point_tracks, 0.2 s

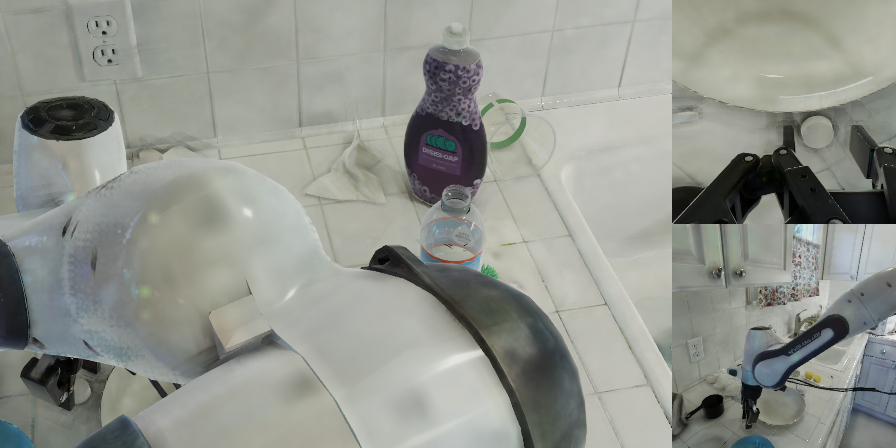R -258 156 972, -17 68 71, -35 63 -69, 46. Camera 800, -1 -73 -68
0: (74.4, 305.0, 0.887)
1: (93.8, 356.5, 0.995)
2: (58.5, 405.4, 0.949)

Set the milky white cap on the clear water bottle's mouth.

0: (74.4, 313.4, 0.894)
1: (92.5, 361.2, 1.003)
2: (57.5, 410.5, 0.958)
